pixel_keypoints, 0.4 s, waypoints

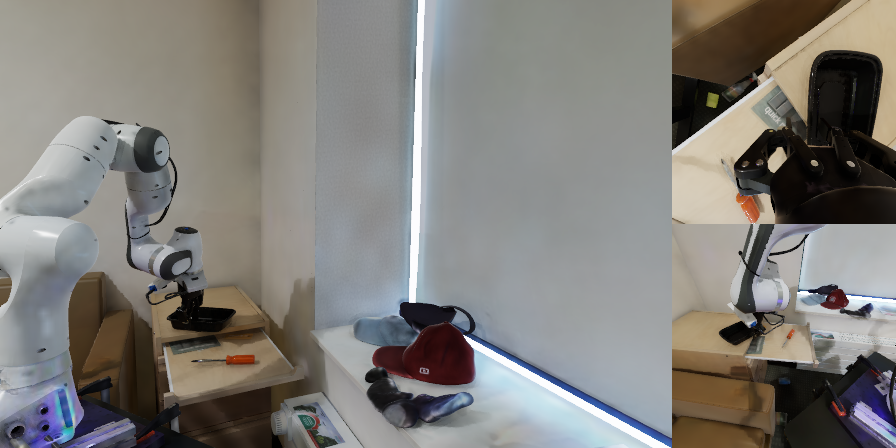R -495 333 1398, -11 91 40, 19 -37 91, 50. Camera 558, 1 -99 -12

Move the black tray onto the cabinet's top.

R357607512354658518363642510
